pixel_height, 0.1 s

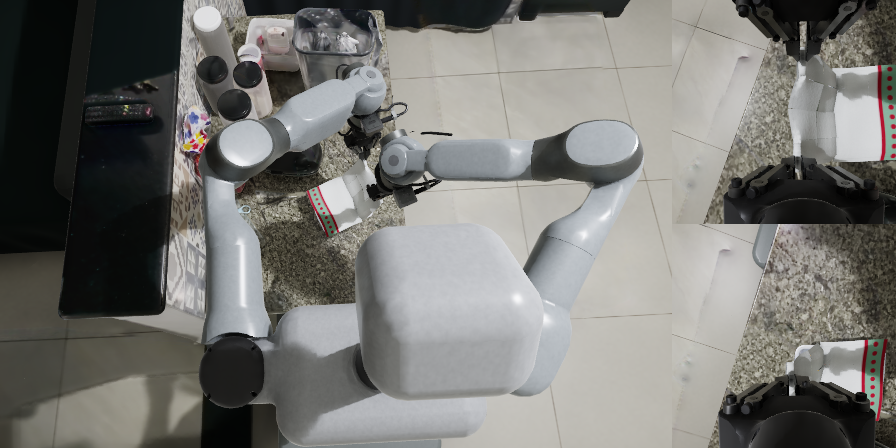R 105 1187 458, -6 99 13, -92 0 -40, 8. L 66 1186 566, 8 99 -11, -92 3 -39, 8. Camera 1352, -1 95 31, 100 1 0

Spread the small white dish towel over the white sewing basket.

R386199140499501499495 L368162141500500498495
